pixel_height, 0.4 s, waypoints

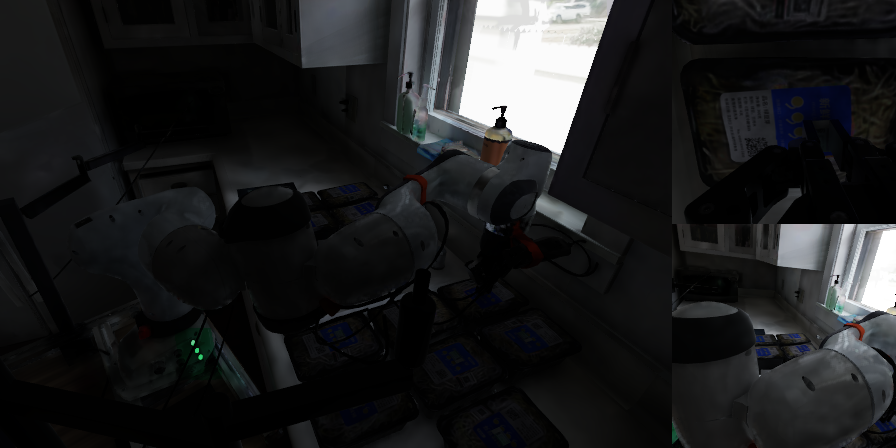R 340 570 633, -3 100 2, -93 -2 -37, 16. Camera 673, 0 53 85, 100 0 0

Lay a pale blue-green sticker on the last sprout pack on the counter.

R486291095498500498487
